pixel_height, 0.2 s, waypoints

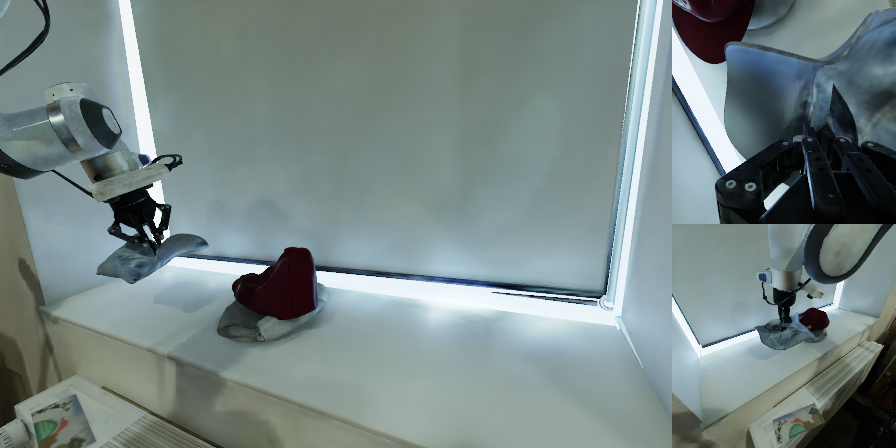R -411 186 714, 23 96 19, -73 29 -62, 11. Camera 339, -1 21 98, 100 5 0

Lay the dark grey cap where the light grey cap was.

R155256126502498500489
